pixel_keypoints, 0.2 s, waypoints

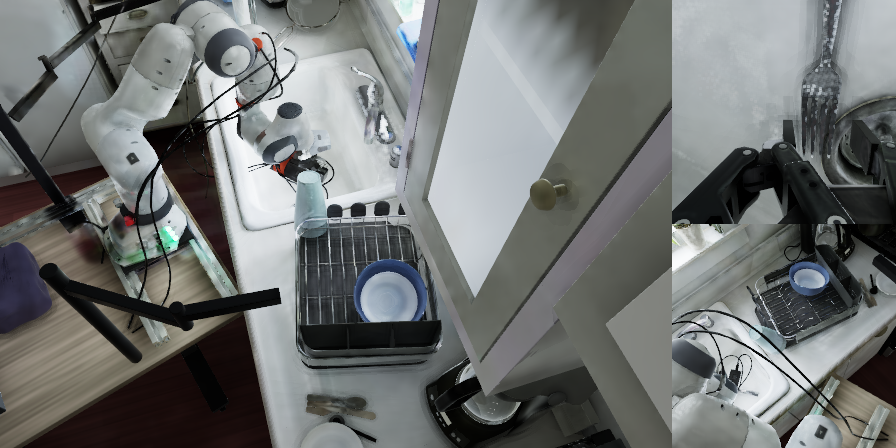R -76 -144 1711, 15 49 86, -83 -41 38, 45. Camera 1201, 0 -54 -84

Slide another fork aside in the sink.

R470403501484439502471430500
